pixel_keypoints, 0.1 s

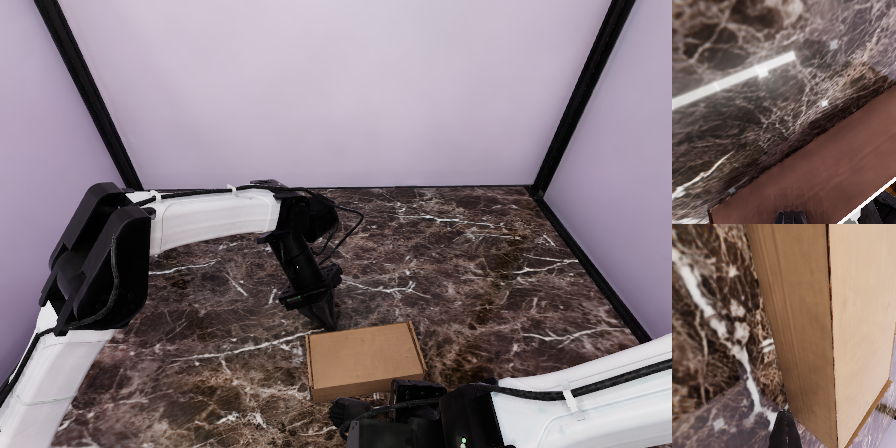R 98 264 520, -8 11 99, 9 -99 12, 0. L -10 177 614, 42 88 20, 86 -32 -40, 0. Camera 580, -1 -76 -65

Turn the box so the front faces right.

R601818519572771515574746516 L461566504495651505485653505
